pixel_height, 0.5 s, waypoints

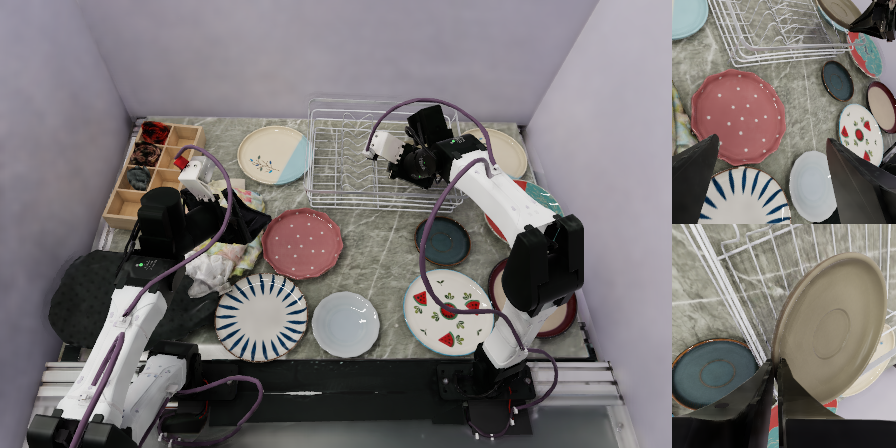R 208 792 609, -23 84 50, 30 -43 86, 7. L -136 721 451, 58 30 76, 76 -53 -38, 87. Camera 964, 4 86 52, 100 -4 0

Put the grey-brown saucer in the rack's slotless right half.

R410163109509508502493 L248214243
